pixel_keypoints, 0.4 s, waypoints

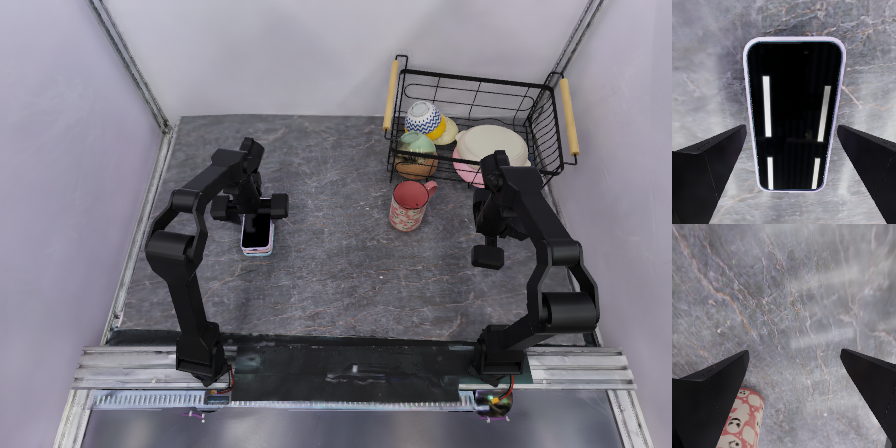R 331 42 935, 3 49 87, -19 86 -47, 86. L -207 -7 1046, 4 49 87, 100 -3 -3, 85. Camera 949, -2 -49 -87

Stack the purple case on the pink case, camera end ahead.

R657488500642496502641559498 L404447453438486457393489458
